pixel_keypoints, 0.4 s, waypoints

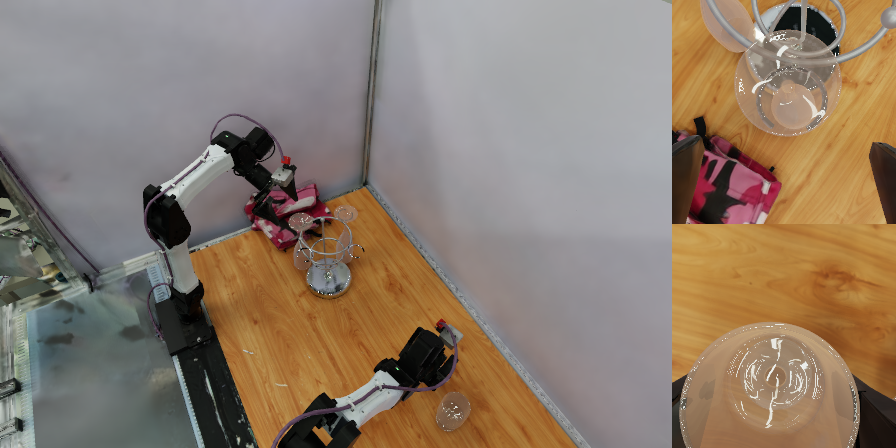R 241 358 1111, 55 -1 83, 69 57 -45, 66. L -141 -43 1212, 73 64 24, -44 71 -54, 92. Camera 1174, 0 -65 -76

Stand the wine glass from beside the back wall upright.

R570732508581704500595723515 L419439506439503498461462506
